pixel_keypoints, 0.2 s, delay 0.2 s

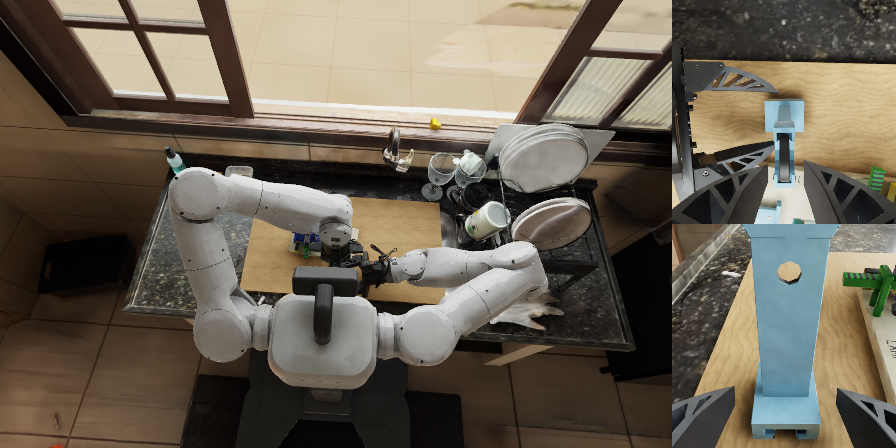R 18 173 1239, -91 15 38, 5 -88 47, 57. L -2 108 1124, -1 47 88, -100 -4 1, 30. Camera 1209, 1 -47 -88

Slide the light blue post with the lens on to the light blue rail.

R538574502503599500504562504 L500531504493556503507557504
